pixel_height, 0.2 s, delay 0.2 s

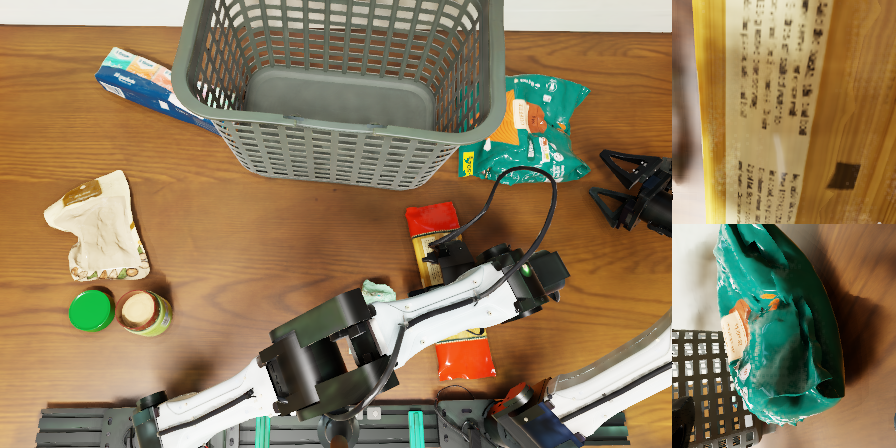R 487 721 345, -59 35 73, 28 94 -22, 98. L 212 773 121, -5 100 5, 97 4 22, 107. Camera 788, 3 94 33, 100 -3 0

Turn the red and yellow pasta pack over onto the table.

R594183054494501506499 L464296071510508499501
